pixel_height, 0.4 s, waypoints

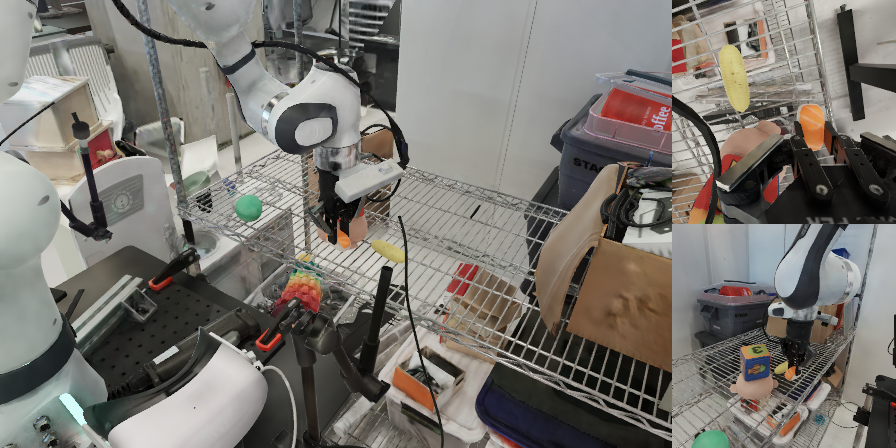R 3 575 820, 2 100 2, -76 3 -65, 28. Camera 655, 0 56 83, 100 0 0

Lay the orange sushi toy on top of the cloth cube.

R337169200497501502472
